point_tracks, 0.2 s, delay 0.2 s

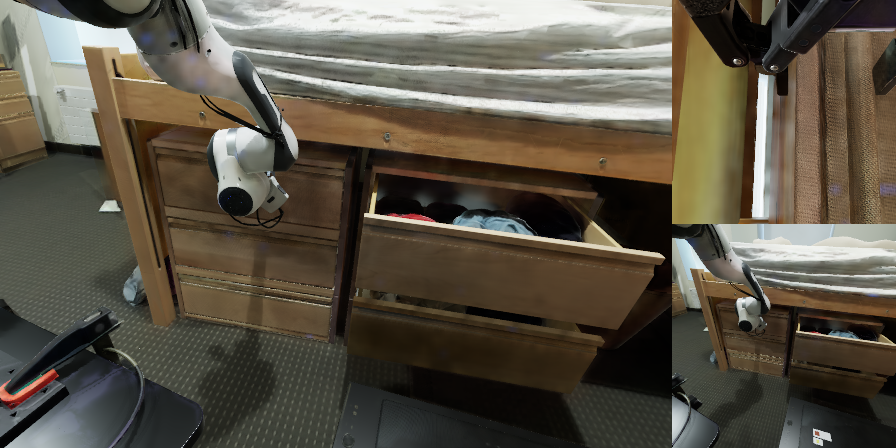R -196 -177 985, 1 -39 92, -7 92 39, 65. Camera -126, 7 -87 -48
0: (261.1, 174.4, 0.874)
1: (269.8, 150.0, 0.968)
2: (270.0, 178.2, 1.001)

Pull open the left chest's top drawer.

0: (262.9, 174.5, 0.882)
1: (271.4, 149.5, 0.974)
2: (271.7, 177.5, 1.009)
